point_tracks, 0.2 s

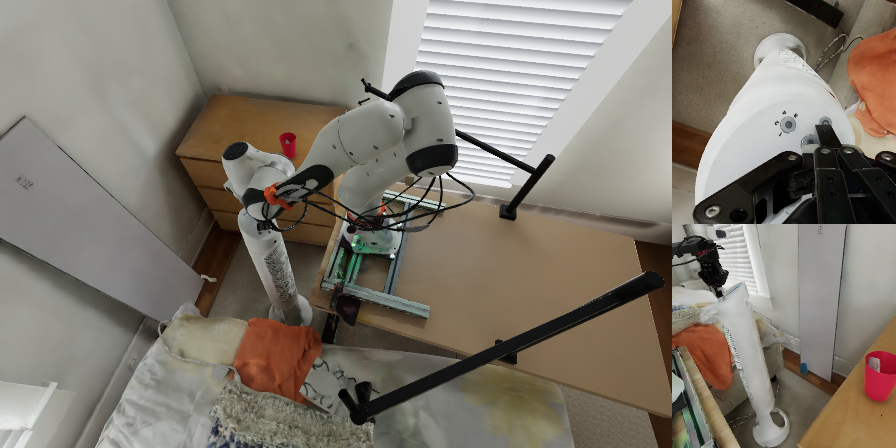R -234 9 1061, 4 56 83, 17 81 -56, 0. Camera 1097, 0 -56 -83
0: (257.5, 204.9, 0.962)
1: (266.2, 224.2, 1.066)
2: (266.5, 229.2, 1.055)

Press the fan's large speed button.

0: (258.2, 206.7, 0.969)
1: (266.3, 225.5, 1.075)
2: (266.6, 230.4, 1.064)
